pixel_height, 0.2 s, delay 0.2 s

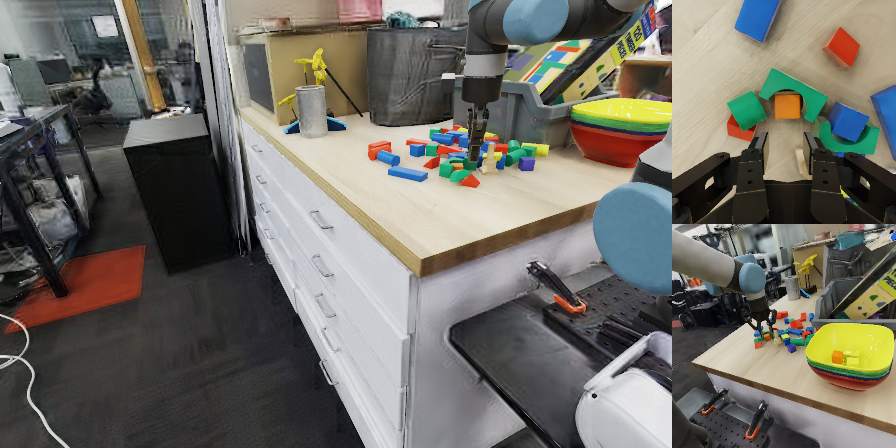R 286 244 751, 0 100 0, 27 0 96, 31. Camera 303, -3 47 88, 100 6 0

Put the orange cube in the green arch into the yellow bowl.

R472160039500500500499
